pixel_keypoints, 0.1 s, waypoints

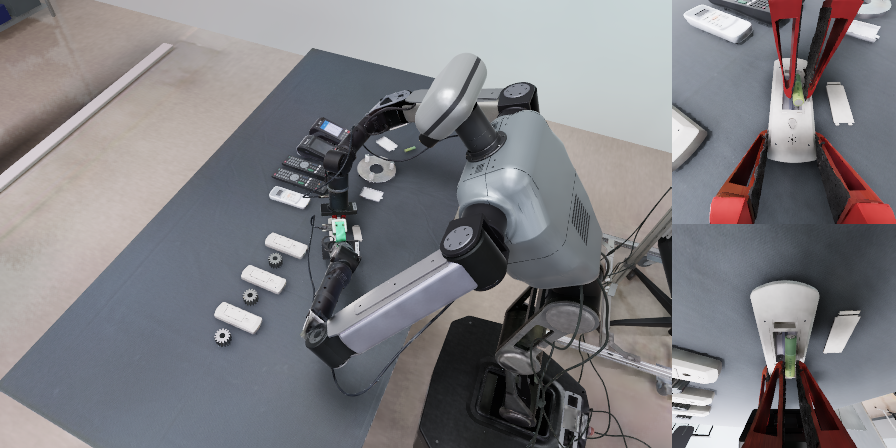R 9 16 1456, 2 83 56, 100 -6 6, 9. L 9 69 1449, -7 -12 99, 100 -6 7, 49. Camera 1167, 0 -64 -76

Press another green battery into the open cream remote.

R502458506499507506506507506 L506544500507534499499534501
